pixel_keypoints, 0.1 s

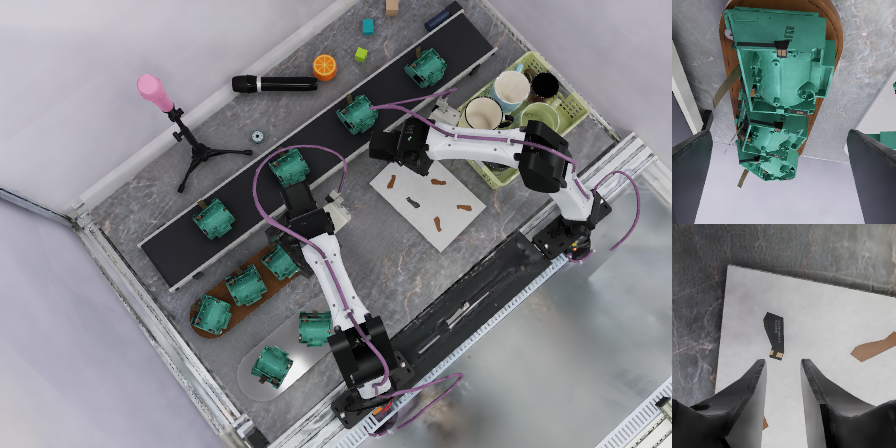R 194 -155 1403, 27 -22 94, 82 56 -11, 22. L -103 65 1293, -18 16 97, 68 73 1, 83. Camera 1402, 0 -19 -98

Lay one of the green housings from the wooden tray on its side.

R573412500575396500588409500 L458534501469572501435516501
